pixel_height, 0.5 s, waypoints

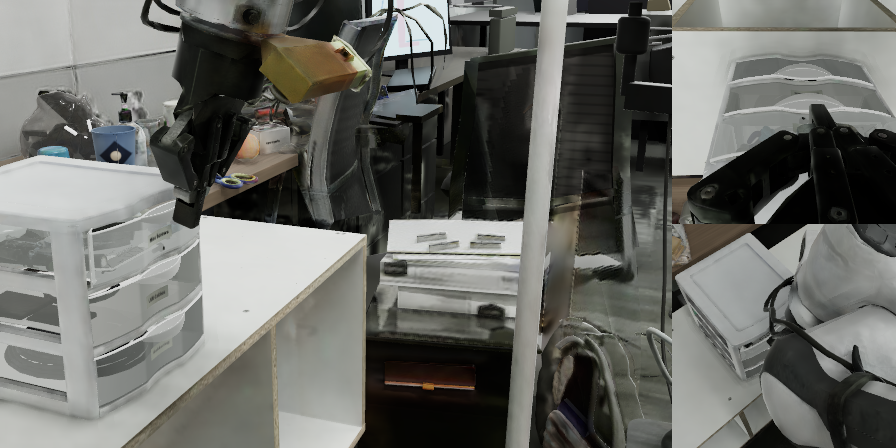R -127 202 688, -26 96 10, -36 0 -93, 0. Camera 363, 0 30 96, 100 0 0

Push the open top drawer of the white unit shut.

R182214159499499498499
